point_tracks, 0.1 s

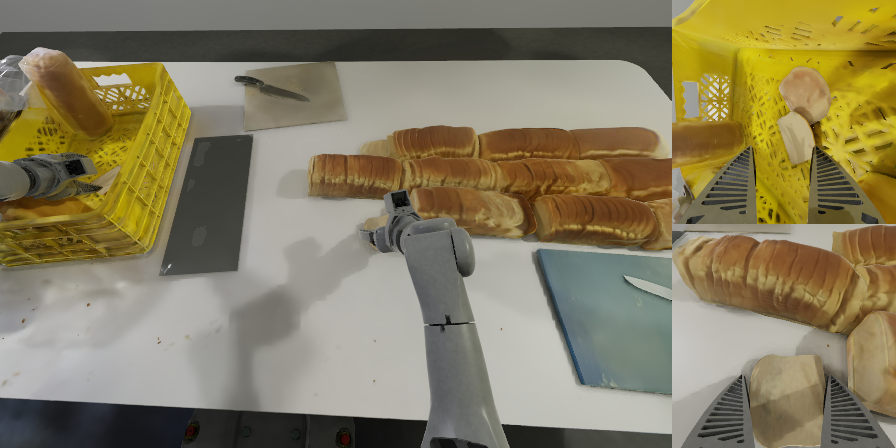R 122 15 797, -10 -5 99, 98 -19 9, 104. L -675 -138 812, -22 -21 95, 26 93 26, 75. Camera 715, -3 -52 -86
0: (394.8, 233.2, 0.678)
1: (359.2, 234.0, 0.792)
2: (403.7, 225.0, 0.803)
10: (60.1, 176.0, 0.698)
11: (97.4, 190.3, 0.825)
12: (80.9, 156.4, 0.799)

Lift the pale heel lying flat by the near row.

0: (395.1, 232.7, 0.680)
1: (359.4, 233.5, 0.794)
2: (404.3, 224.4, 0.804)
10: (33.4, 159.3, 0.641)
11: (77.5, 177.8, 0.768)
12: (58.4, 140.0, 0.742)
